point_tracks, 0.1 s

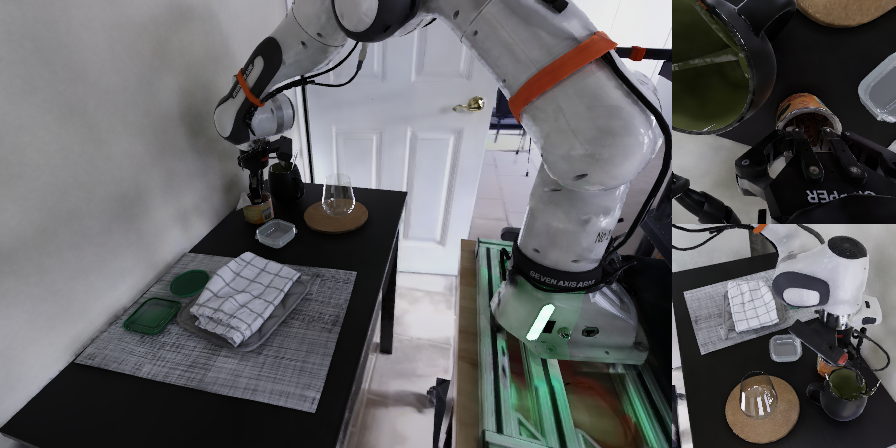R -221 -60 1000, -3 85 52, 10 52 -85, 17. Camera 521, -5 -84 -54
0: (255.2, 163.4, 0.938)
1: (259.4, 199.9, 1.016)
2: (258.2, 206.0, 0.984)

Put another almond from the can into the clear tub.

0: (253.1, 147.7, 0.915)
1: (257.5, 187.4, 0.987)
2: (256.9, 190.6, 0.970)
